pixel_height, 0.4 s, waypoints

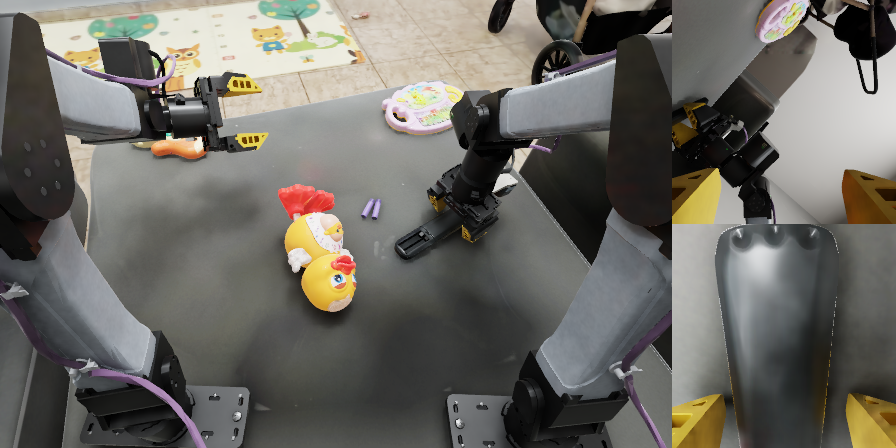R 230 538 398, 3 100 7, 57 4 -82, 59. L -117 380 487, 87 24 43, -13 -73 67, 59. Camera 551, 2 81 58, 100 -2 0

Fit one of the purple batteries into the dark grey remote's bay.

R465212053495501497501 L257113171500500500501
